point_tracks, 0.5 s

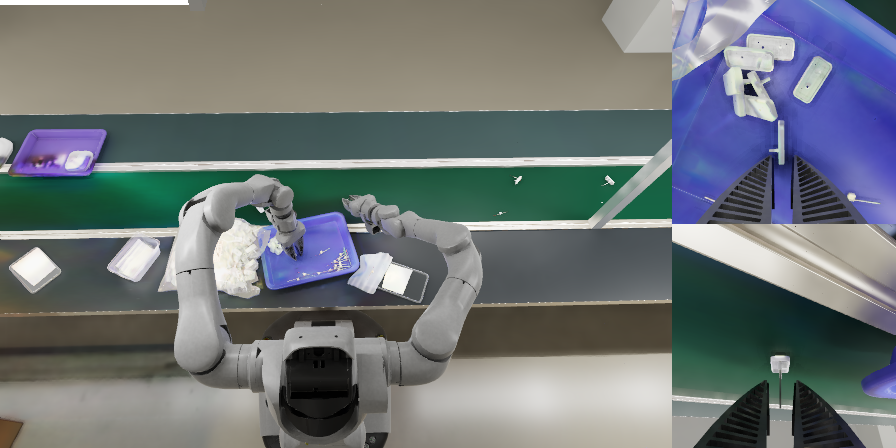R 49 -99 1601, -39 -26 88, -87 40 -27, 25. L -145 115 1465, 11 63 77, 71 -59 38, 19. Camera 1326, 1 -53 -85
0: (361.5, 206.2, 1.496)
1: (352.9, 197.5, 1.607)
2: (343.2, 201.8, 1.595)
10: (290.4, 235.2, 1.373)
11: (300.8, 251.7, 1.473)
12: (293.0, 258.2, 1.458)

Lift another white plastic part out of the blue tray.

0: (362.3, 203.4, 1.449)
1: (353.4, 198.9, 1.565)
2: (343.0, 202.2, 1.549)
10: (290.1, 235.0, 1.375)
11: (298.7, 253.1, 1.471)
12: (294.6, 256.4, 1.463)
